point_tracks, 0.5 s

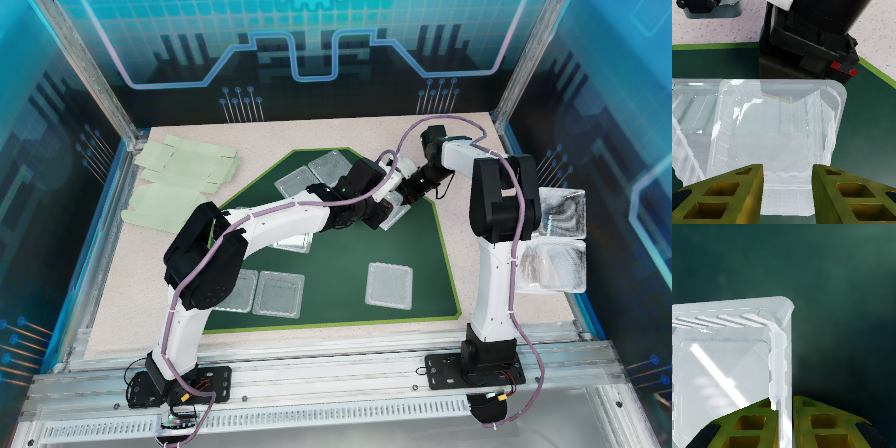R 163 -67 997, -50 39 77, 65 -41 64, 5. L 105 -47 878, 49 -6 87, 72 59 -36, 25. Camera 824, 0 -53 -85
0: (426.4, 177.9, 0.904)
1: (393.4, 201.1, 0.989)
2: (398.4, 197.7, 1.005)
10: (357.7, 205.6, 0.774)
11: (387.0, 210.0, 0.870)
12: (372.6, 199.3, 0.886)

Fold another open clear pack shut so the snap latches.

0: (428.5, 177.3, 0.903)
1: (395.6, 200.4, 0.988)
2: (399.6, 197.7, 1.001)
10: (357.1, 200.7, 0.774)
11: (385.8, 206.7, 0.871)
12: (371.4, 196.0, 0.888)
